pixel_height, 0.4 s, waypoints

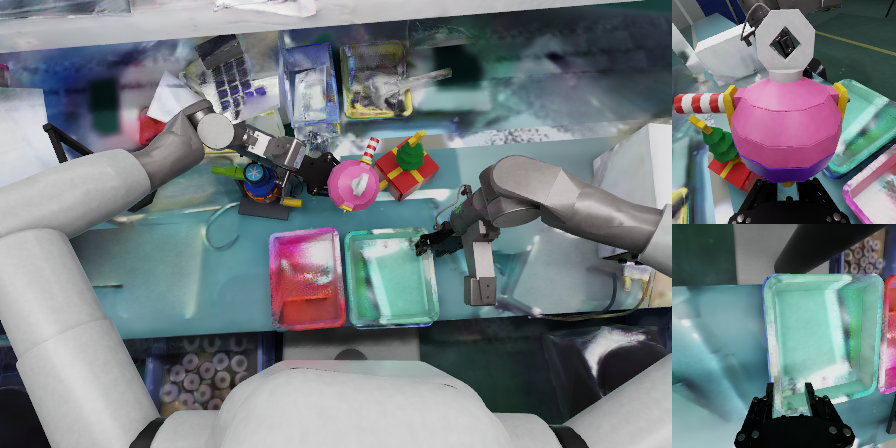R 169 752 147, -24 96 -14, -97 -24 0, 37. L -5 682 269, 86 43 -27, -40 25 -88, 20. Camera 855, -3 96 27, 100 4 0

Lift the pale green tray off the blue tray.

R430252103500500500499 L345181177491494499480
